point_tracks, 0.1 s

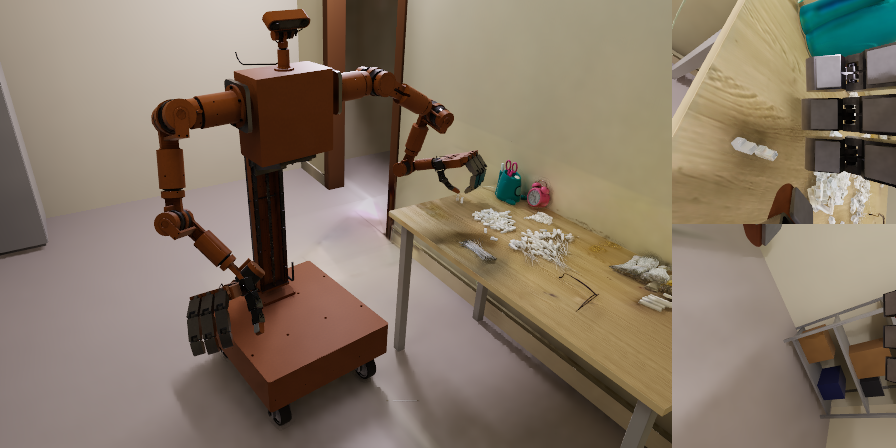R -258 313 1470, 46 89 4, 71 -39 59, 114, tips -129 -30 147, -226 -162 111, -205 -196 107, -176 -221 95. L 542 -140 2222, 10 97 22, 99 -12 8, 26, tips -135 66 123, -124 97 123, -99 121 122, -75 145 110. Base. Camera 987, 0 -88 -47
0: (224.4, 297.4, 1.466)
1: (224.5, 347.6, 1.430)
2: (263.1, 323.0, 1.510)
3: (-0.129, -0.030, 0.147)
4: (-0.226, -0.162, 0.111)
5: (-0.205, -0.196, 0.107)
6: (-0.176, -0.221, 0.095)
10: (462.0, 163.1, 2.196)
11: (468.5, 190.6, 2.224)
12: (458.0, 191.8, 2.220)
13: (-0.135, 0.066, 0.123)
14: (-0.124, 0.097, 0.123)
15: (-0.099, 0.121, 0.122)
16: (-0.075, 0.145, 0.110)
base: (0.000, 0.000, 0.000)

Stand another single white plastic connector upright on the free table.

4: (-0.225, -0.162, 0.112)
10: (461.9, 162.0, 2.191)
11: (468.3, 189.6, 2.219)
12: (457.9, 190.8, 2.215)
15: (-0.099, 0.122, 0.122)
